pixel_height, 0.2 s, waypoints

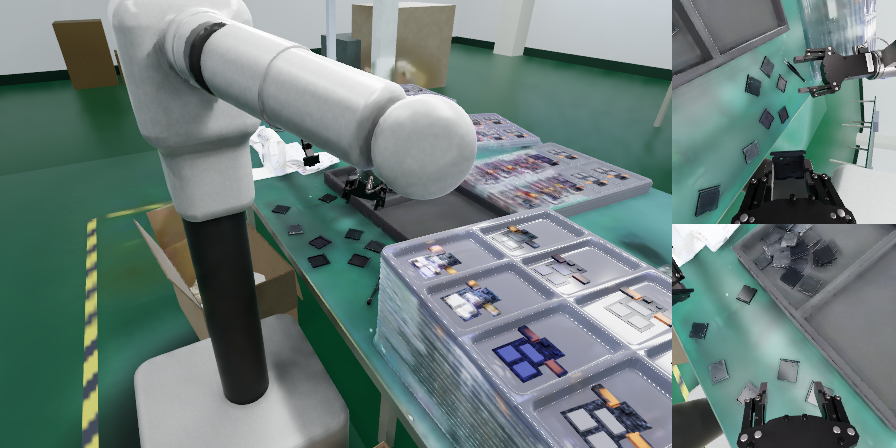R 55 434 803, -8 81 58, 97 20 -14, 56. L -68 382 943, 24 57 -79, 0 -81 -59, 35. Camera 545, 0 52 85, 100 1 0

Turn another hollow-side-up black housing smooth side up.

R353181158527486499501 L315145197472491497489
